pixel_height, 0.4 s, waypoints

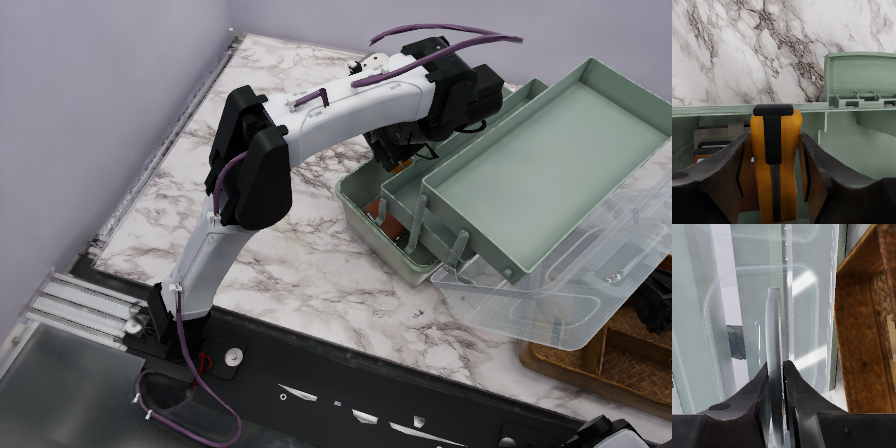R 417 561 268, -18 17 97, 10 98 -16, 7. L 83 562 495, -33 73 60, 76 -17 63, 35. Camera 714, -1 85 52, 100 1 0

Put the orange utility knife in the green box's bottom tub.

R633267153500500500493 L391158144465506480490
